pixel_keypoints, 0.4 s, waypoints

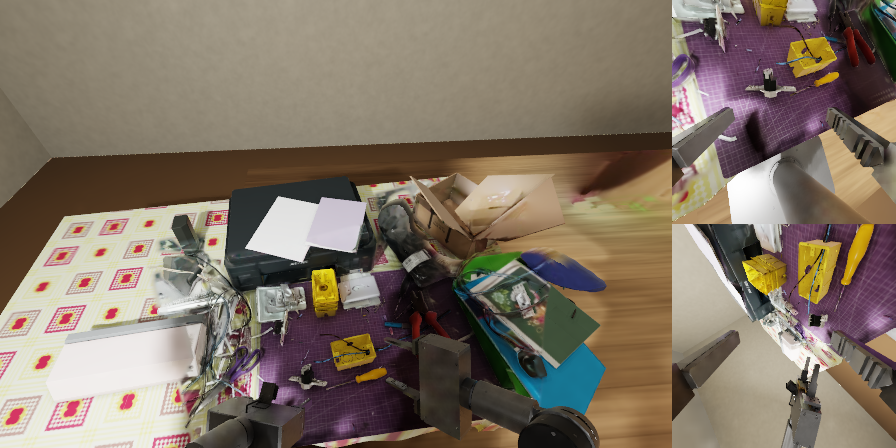R 110 274 635, -68 -2 73, 5 100 7, 78. L -95 358 649, 37 17 91, 93 -4 -37, 78. Base. Camera 837, -1 -71 -70

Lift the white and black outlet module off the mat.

R611739500554671501556738500 L418798500474769501434757498 B513504499
